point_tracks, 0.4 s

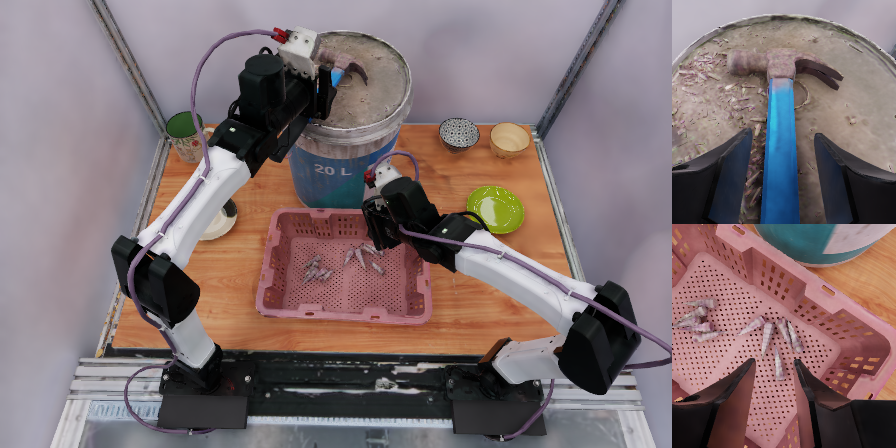R 89 10 901, -39 -21 90, 85 -45 27, 32. L -30 -269 820, 48 -68 56, 88 40 -26, 52. Camera 968, -2 -51 -86
0: (408.5, 242.5, 0.793)
1: (367.7, 234.2, 0.894)
2: (387.7, 223.1, 0.908)
10: (287.3, 119.1, 0.753)
11: (337.0, 91.8, 0.810)
12: (304.6, 79.9, 0.829)

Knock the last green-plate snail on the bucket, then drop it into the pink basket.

0: (421.9, 241.8, 0.775)
1: (378.1, 229.3, 0.874)
2: (399.1, 219.0, 0.888)
10: (267.1, 123.9, 0.696)
11: (321.8, 90.9, 0.749)
12: (287.3, 78.4, 0.768)
